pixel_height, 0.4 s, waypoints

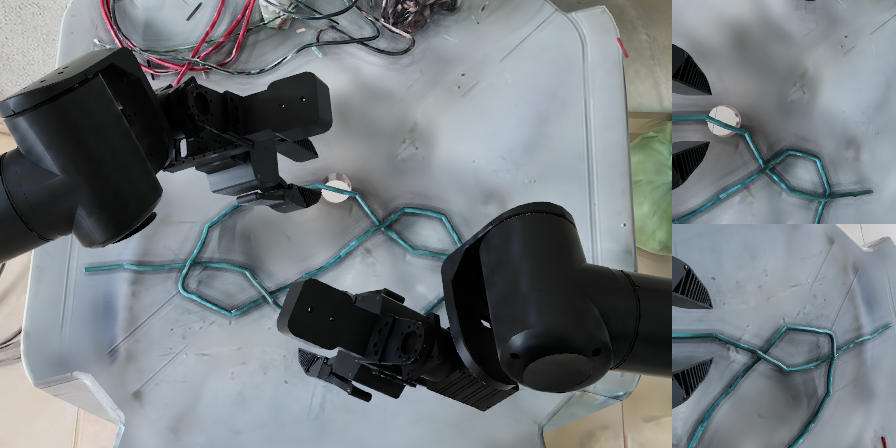R -13 820 81, -48 86 17, 33 0 94, 39. L -29 817 255, 50 86 5, 10 0 -100, 39. Camera 867, 1 97 24, 100 -1 0

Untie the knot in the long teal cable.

R321336036500500500499 L305180038500500500499
